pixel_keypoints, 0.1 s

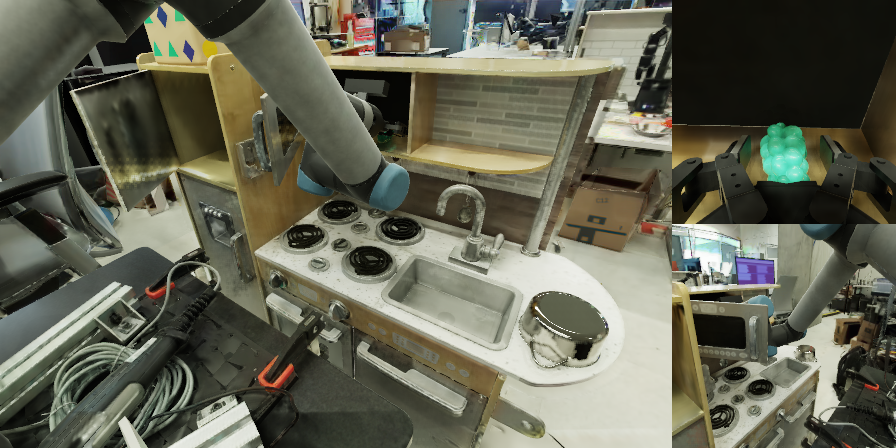R 126 -231 808, 53 -9 85, 83 26 -49, 62. Camera 514, -5 -84 -54

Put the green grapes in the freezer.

R529348500543360488558363512
